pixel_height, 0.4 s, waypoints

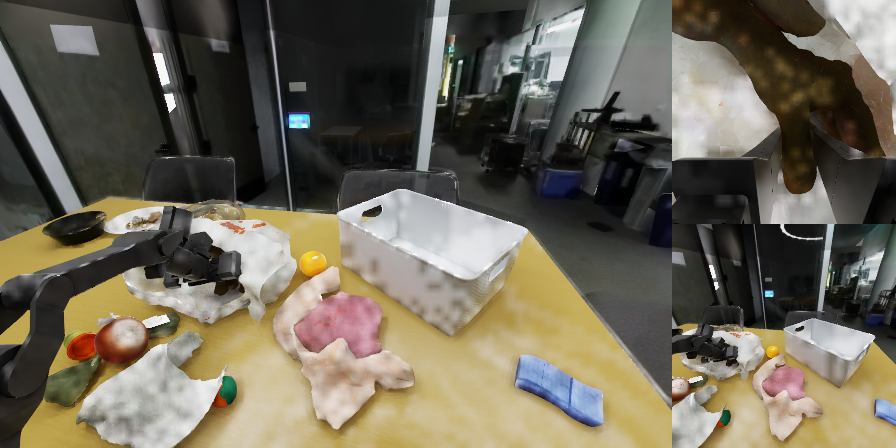R -308 441 566, 22 76 61, 97 -22 -7, 22. Camera 480, -1 46 89, 100 3 0

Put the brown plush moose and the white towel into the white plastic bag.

R221278037500500500522
